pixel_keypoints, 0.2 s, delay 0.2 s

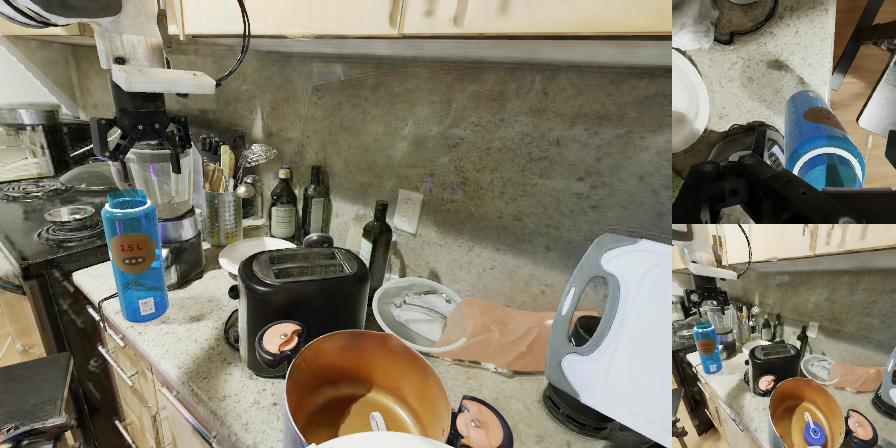R -324 -82 572, -5 92 38, -60 28 -75, 85. Camera 658, 9 -92 -39

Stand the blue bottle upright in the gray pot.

R278317548320414544254425549
